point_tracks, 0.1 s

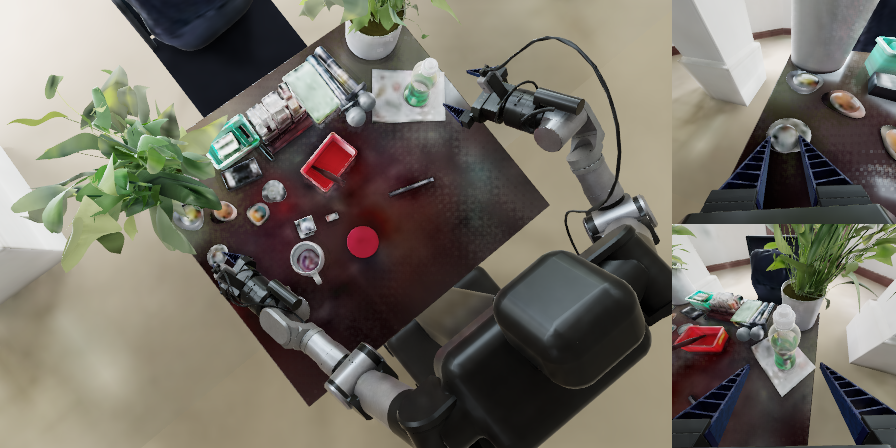R 304 -338 1242, -69 -45 57, 58 -81 7, 103. L -328 102 1403, -72 -47 50, 58 -81 6, 43. Camera 1415, 0 -8 -100
0: (500.1, 103.4, 1.174)
1: (443.9, 108.0, 1.238)
2: (471.8, 69.1, 1.247)
10: (246.5, 282.9, 1.343)
11: (226.3, 251.1, 1.405)
12: (213.1, 269.3, 1.401)

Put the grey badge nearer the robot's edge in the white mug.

0: (500.0, 103.4, 1.174)
1: (443.9, 108.0, 1.238)
2: (471.9, 68.9, 1.246)
10: (247.3, 283.1, 1.344)
11: (225.5, 253.5, 1.406)
12: (215.5, 267.2, 1.403)
